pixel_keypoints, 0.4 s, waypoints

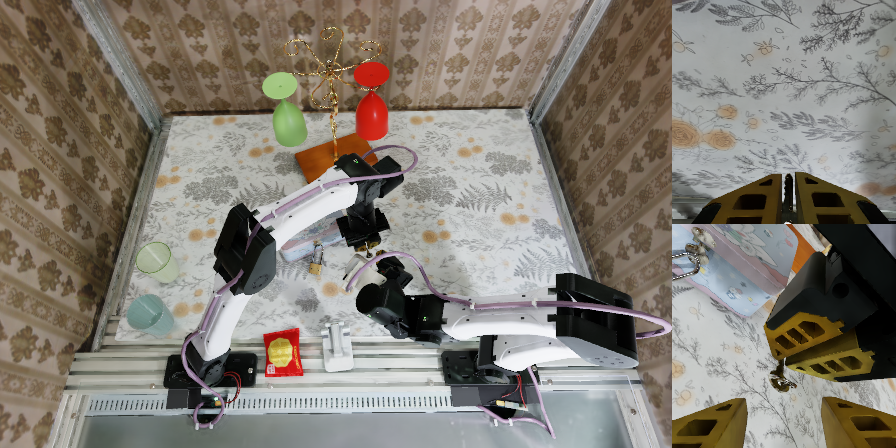R 85 86 898, -22 -55 80, 56 -75 -35, 36. L 69 50 935, 15 60 79, 95 -30 5, 4. Camera 938, -3 -49 -87

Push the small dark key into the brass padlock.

R553612510534569512538543505 L525484501533531500526535501
